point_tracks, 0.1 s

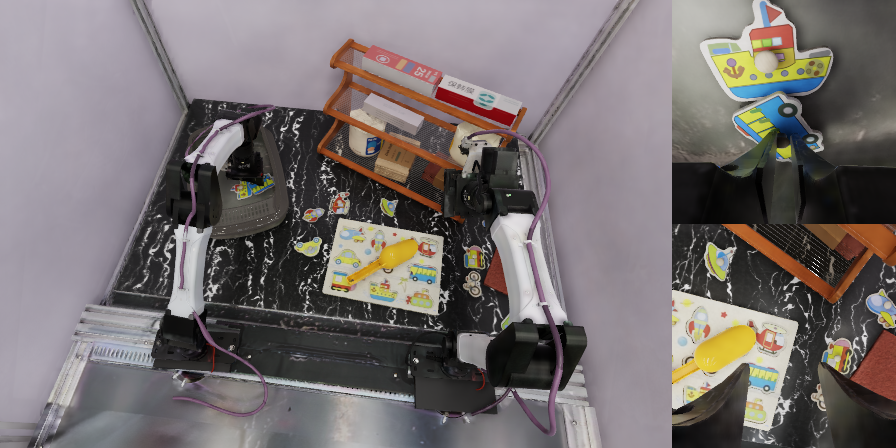R 281 -44 894, -7 -19 98, 100 -6 6, 53. L -230 -127 1146, -14 47 87, -9 -88 46, 12. Camera 975, 1 -48 -88
0: (480.2, 213.8, 0.777)
1: (442.1, 206.0, 0.892)
2: (472.7, 204.1, 0.896)
10: (256.7, 156.4, 1.041)
11: (258.5, 176.8, 1.153)
12: (258.5, 186.0, 1.139)

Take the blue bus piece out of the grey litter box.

0: (480.2, 213.9, 0.776)
1: (442.3, 206.0, 0.892)
2: (472.6, 204.1, 0.896)
10: (254.0, 153.9, 1.031)
11: (255.9, 177.1, 1.140)
12: (255.9, 182.7, 1.130)
